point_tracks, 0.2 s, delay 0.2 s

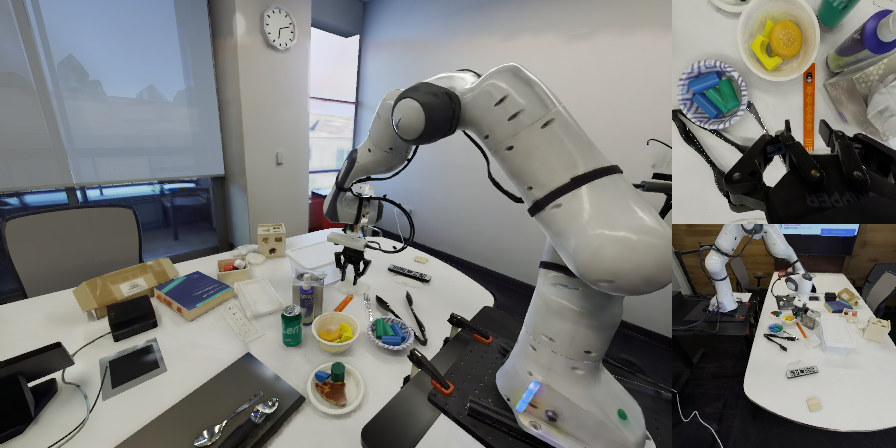R 47 202 974, -13 98 16, -86 -20 48, 45. Camera 657, 4 -94 -34
0: (353.9, 248.2, 0.954)
1: (357.2, 283.1, 0.958)
2: (341.2, 277.7, 0.989)

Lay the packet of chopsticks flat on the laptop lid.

0: (353.3, 251.4, 1.006)
1: (356.2, 284.5, 1.010)
2: (341.0, 279.3, 1.040)
